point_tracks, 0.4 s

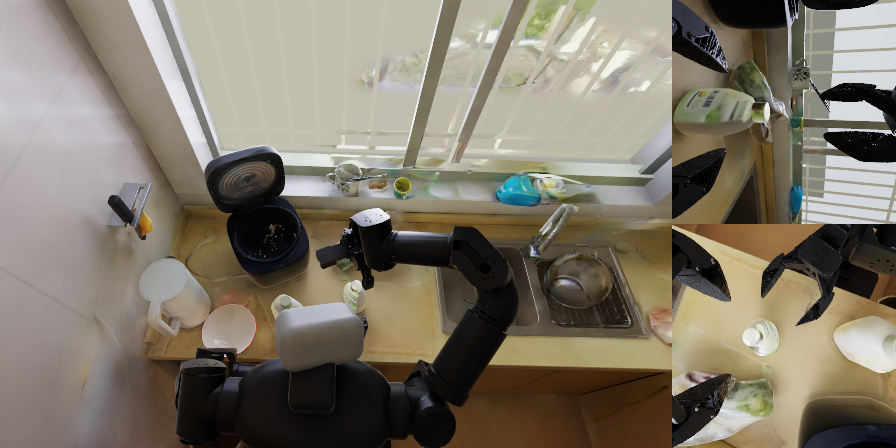R 68 158 1184, -1 53 85, -38 -79 49, 92. L 46 276 1253, 31 -78 55, 95 27 -15, 92. Camera 1322, 1 -53 -85
0: (360.3, 256.9, 1.083)
1: (365.2, 289.8, 1.157)
2: (350.6, 259.5, 1.212)
10: (338.8, 341.1, 1.187)
11: (366.0, 312.1, 1.244)
12: (333.8, 301.9, 1.261)

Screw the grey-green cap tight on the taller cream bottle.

0: (360.3, 257.0, 1.083)
1: (365.3, 289.9, 1.157)
2: (350.7, 259.5, 1.212)
10: (339.0, 340.8, 1.186)
11: (366.3, 311.7, 1.243)
12: (333.9, 301.5, 1.260)
